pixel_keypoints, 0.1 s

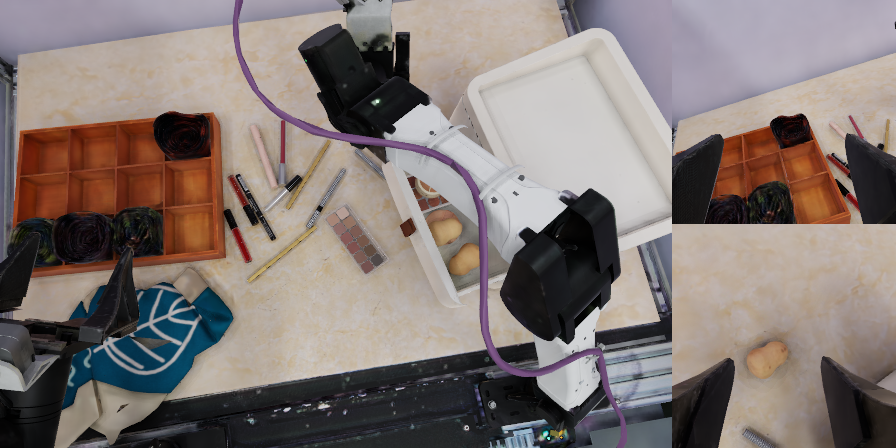R 67 -242 690, 25 -69 68, 97 11 -23, 63. L -272 31 452, 15 -98 10, 98 16 11, 89. Camera 764, 0 -23 -97

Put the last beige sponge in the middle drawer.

R510335574520260539564302561
